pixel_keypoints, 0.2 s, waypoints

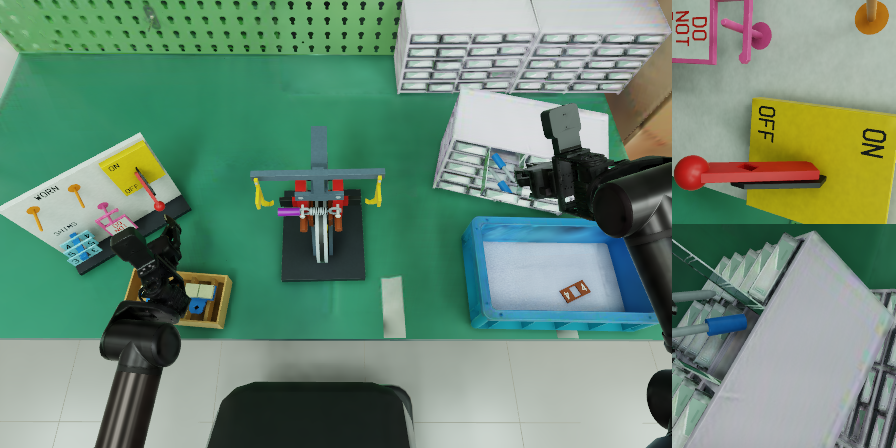R 381 -103 861, -7 -22 97, 96 -28 1, 20. L -414 10 955, -43 -62 66, 86 -49 10, 80. Camera 990, 0 -43 -90

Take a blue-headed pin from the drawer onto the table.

R709405513667427513687415516 L313581523322508520282549520
